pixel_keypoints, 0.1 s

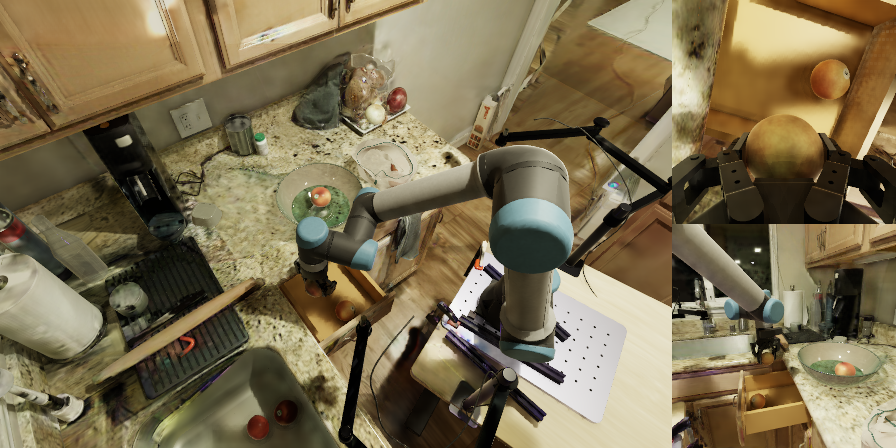R -59 184 1089, -1 58 81, 80 49 -35, 58. Camera 1017, 0 -59 -81

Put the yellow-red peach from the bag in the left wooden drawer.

R479583558472601551490619554
